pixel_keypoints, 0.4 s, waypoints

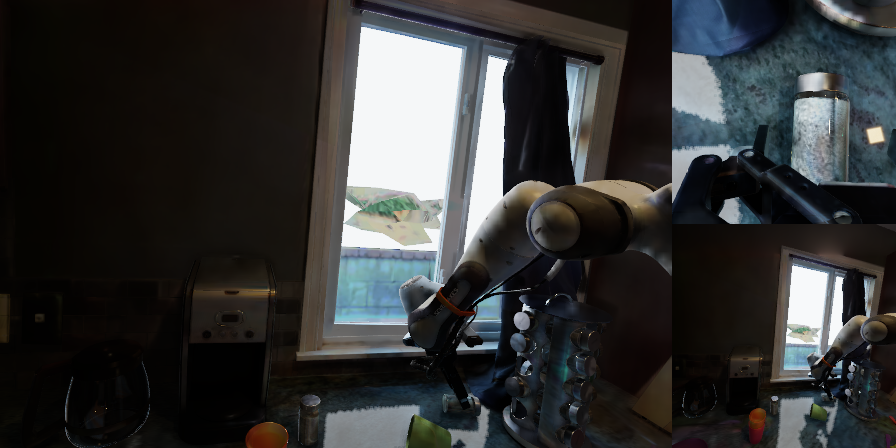R 333 464 899, 40 91 7, -2 8 -100, 89. Camera 563, 8 -99 -10

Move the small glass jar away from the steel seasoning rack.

R606708504617751500629786509
